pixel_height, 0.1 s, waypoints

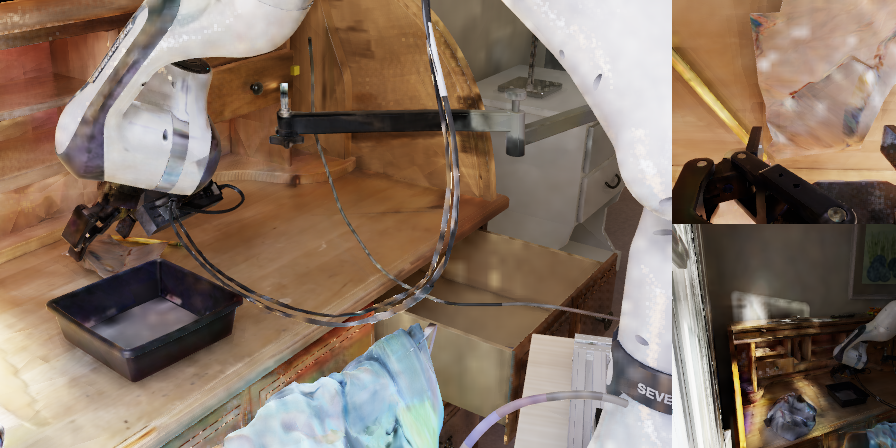R -340 512 1082, -46 85 27, -51 0 -86, 88. Camera 715, 0 40 91, 100 0 0

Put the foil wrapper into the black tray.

R094251191501500502500
